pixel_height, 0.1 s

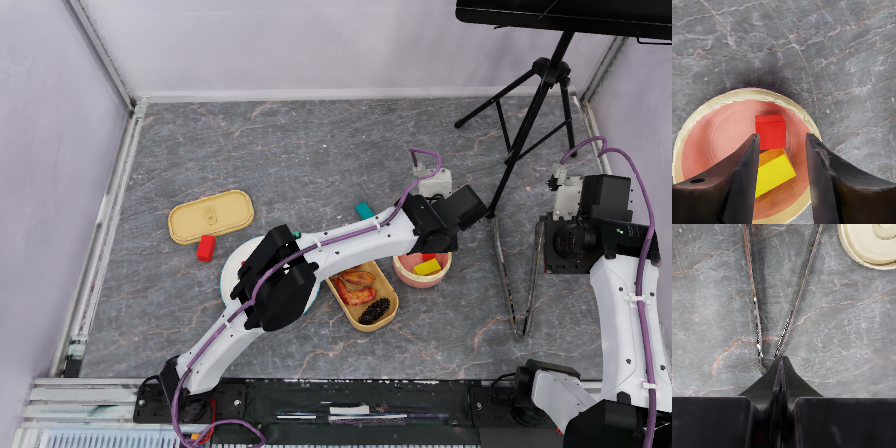R 348 813 379, 1 88 47, 100 0 -1, 0. L 169 901 476, 15 79 59, 99 -15 -5, 32. Camera 969, -3 87 49, 100 3 0

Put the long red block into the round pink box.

R549262157500500500500 L422225124498500504499
